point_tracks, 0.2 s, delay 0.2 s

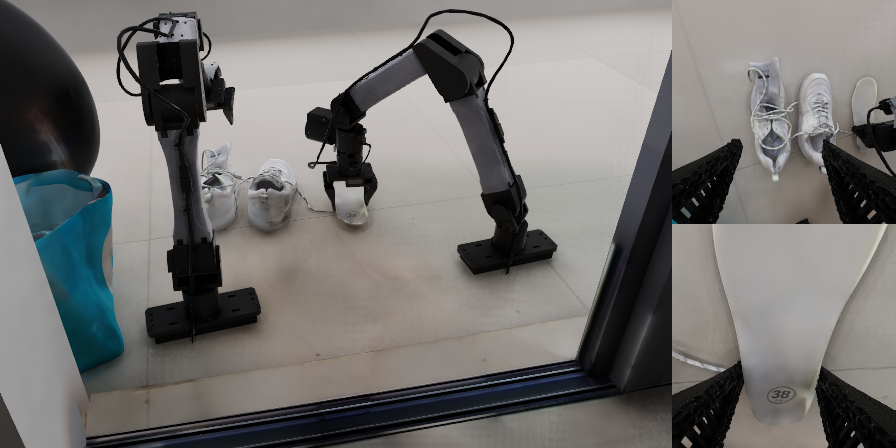R 31 -46 1418, 1 83 55, 100 -6 7, 71. L -271 -225 1341, 13 55 82, 99 -9 -9, 84. Camera 778, 0 -82 -57
0: (349.9, 157.5, 1.352)
1: (329.9, 205.1, 1.415)
2: (369.3, 202.9, 1.422)
10: (194.2, 80.0, 1.243)
11: (235.0, 118.6, 1.336)
12: (188.5, 123.7, 1.346)

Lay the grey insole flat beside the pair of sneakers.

0: (350.3, 156.7, 1.358)
1: (331.2, 203.7, 1.422)
2: (368.6, 201.6, 1.429)
10: (194.2, 80.0, 1.243)
11: (235.1, 118.6, 1.336)
12: (188.5, 123.7, 1.346)
